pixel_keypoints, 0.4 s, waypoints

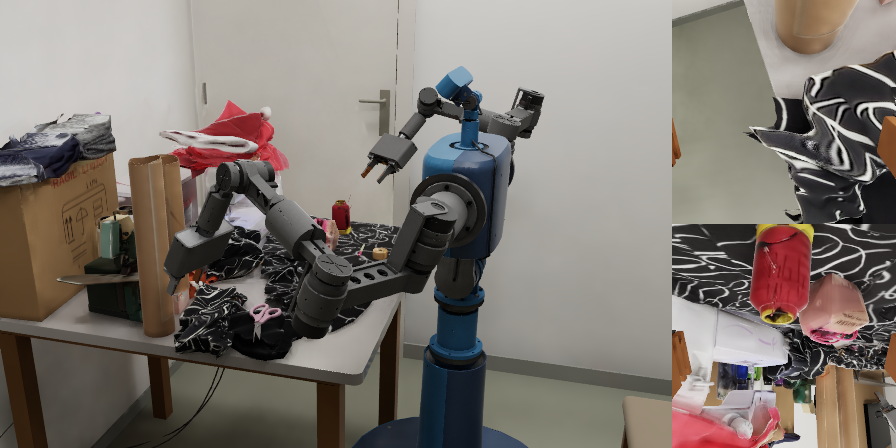R 115 -150 2296, -61 76 -21, 60 28 -75, 68. L -321 125 1549, -40 74 55, 56 -28 78, 68. Camera 812, 0 -94 -34

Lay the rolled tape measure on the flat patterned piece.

done
